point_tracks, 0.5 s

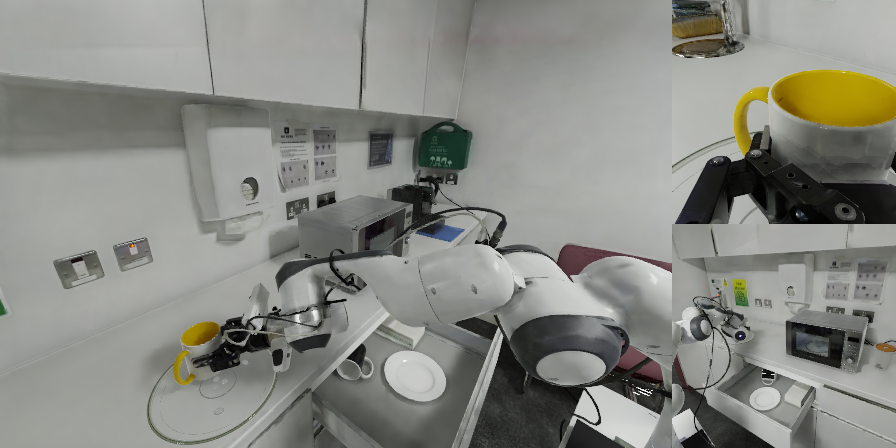R -311 287 623, -97 23 -3, -10 -32 94, 81. Camera 548, 0 -95 -32
0: (252.3, 335.6, 0.626)
1: (192.5, 365.8, 0.576)
2: (208.8, 332.7, 0.671)

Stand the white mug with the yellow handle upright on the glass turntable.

0: (252.3, 342.2, 0.634)
1: (196.5, 363.7, 0.602)
2: (206.5, 343.7, 0.660)
